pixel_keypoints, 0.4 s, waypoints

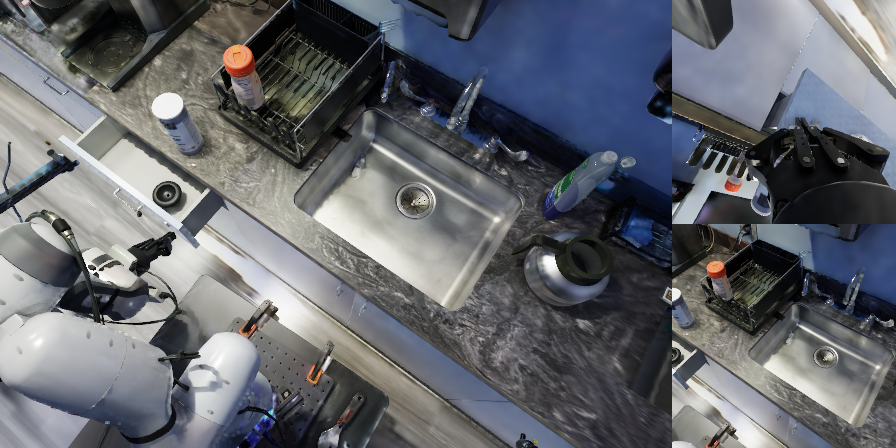R -464 34 1176, 38 -48 79, -90 1 44, 6. Camera 1240, 0 -36 -93

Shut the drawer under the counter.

R310542506344509507339509504
